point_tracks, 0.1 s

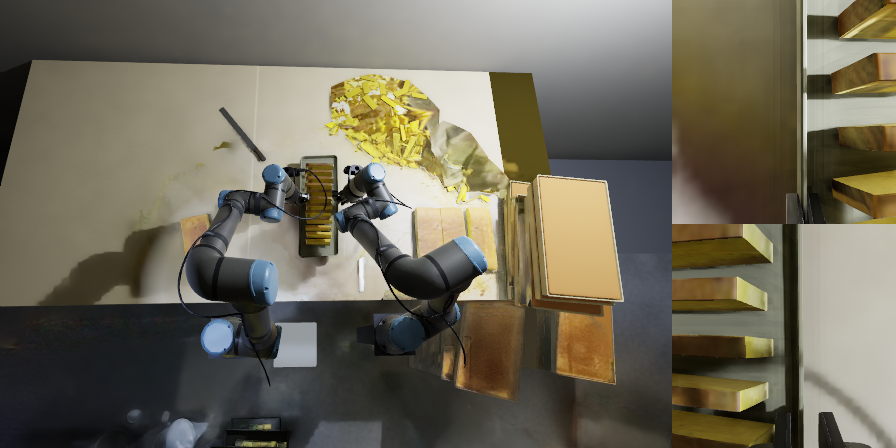R 19 -91 1574, -36 26 89, 93 10 35, 18. L -150 -84 1589, 22 27 94, 97 -7 -21, 5. Camera 1566, 6 -28 -96
0: (352.1, 192.3, 1.467)
1: (336.2, 201.6, 1.567)
2: (344.7, 202.6, 1.581)
10: (290.4, 194.3, 1.477)
11: (302.9, 203.8, 1.587)
12: (297.2, 204.2, 1.592)

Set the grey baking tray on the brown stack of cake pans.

0: (351.2, 192.9, 1.475)
1: (335.4, 202.4, 1.575)
2: (343.8, 203.4, 1.588)
10: (290.4, 194.3, 1.477)
11: (302.4, 203.8, 1.587)
12: (297.8, 204.2, 1.591)
